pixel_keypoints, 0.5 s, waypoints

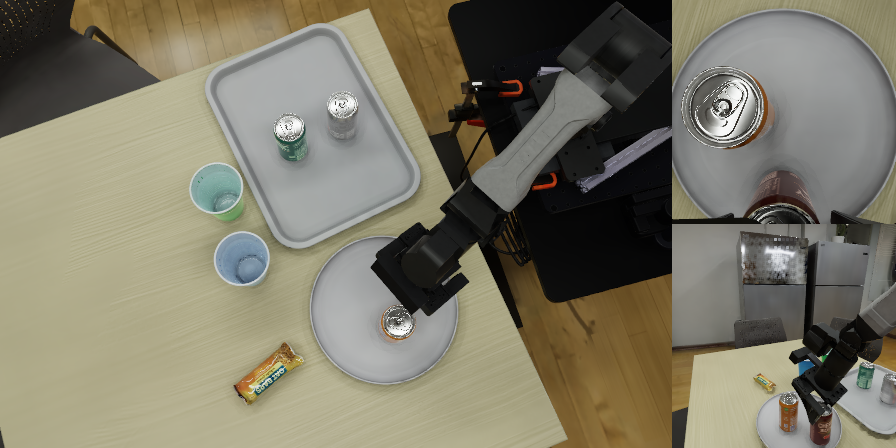R 147 81 1026, -32 50 80, -64 -74 21, 74. Camera 1104, -1 -25 -97

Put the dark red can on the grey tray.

R620521496598591501575553493
